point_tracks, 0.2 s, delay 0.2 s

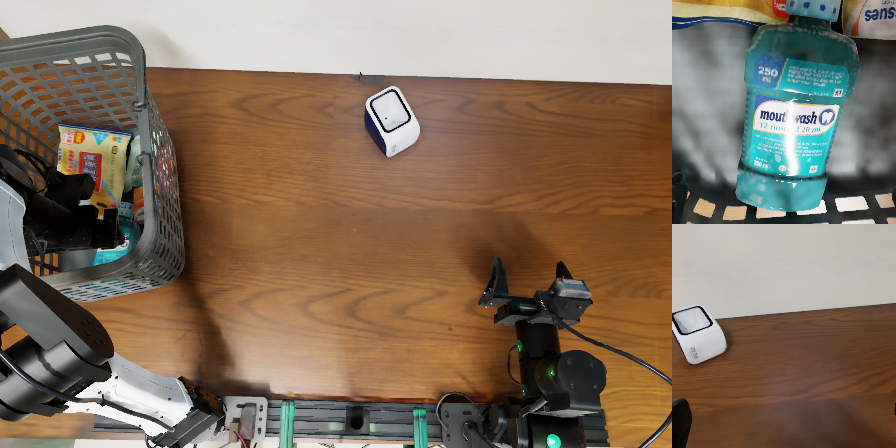R 304 68 652, 8 -90 43, 100 10 1, 97. L -427 31 720, 0 31 95, 100 -8 3, 96. Camera 819, 1 -35 -94
0: (537.8, 344.5, 0.600)
1: (491.4, 263.3, 0.652)
2: (564.6, 270.4, 0.652)
10: (45.8, 220.2, 0.606)
11: (125.1, 239.1, 0.722)
12: (57.7, 244.6, 0.718)

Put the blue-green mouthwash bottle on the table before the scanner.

0: (537.8, 344.5, 0.600)
1: (491.5, 263.3, 0.652)
2: (564.6, 270.4, 0.652)
10: (54.4, 226.6, 0.623)
11: (129.5, 251.1, 0.734)
12: (64.6, 249.6, 0.735)
